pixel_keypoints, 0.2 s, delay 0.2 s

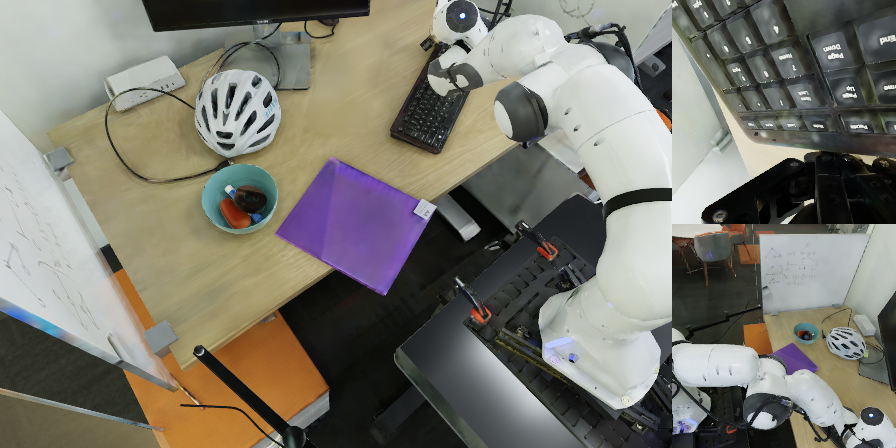R 289 -542 1374, 5 -25 97, -75 63 20, 0. Camera 987, 1 -46 -89

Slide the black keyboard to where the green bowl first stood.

R613210497608217498604221496
